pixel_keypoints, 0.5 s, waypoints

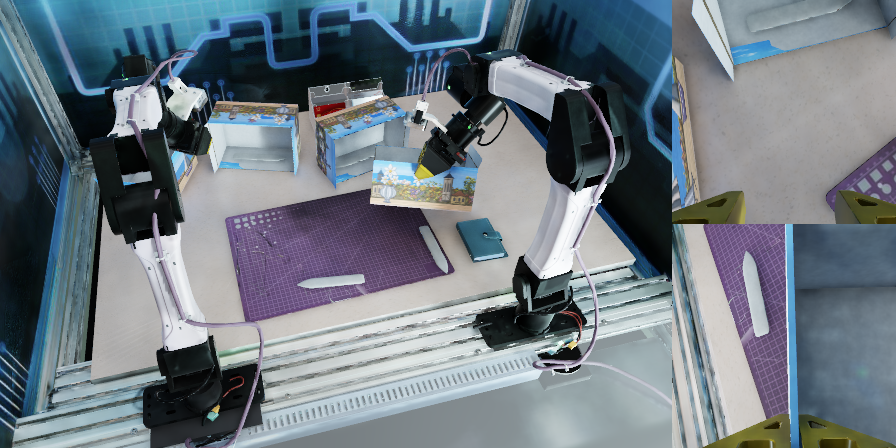R 164 -97 1007, -64 69 33, 9 -35 93, 2. L -292 -163 1077, 23 16 96, 94 23 -27, 37. Camera 856, -1 -68 -73

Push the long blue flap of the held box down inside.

R666327540609372548611375541 L243356493288366504258366492
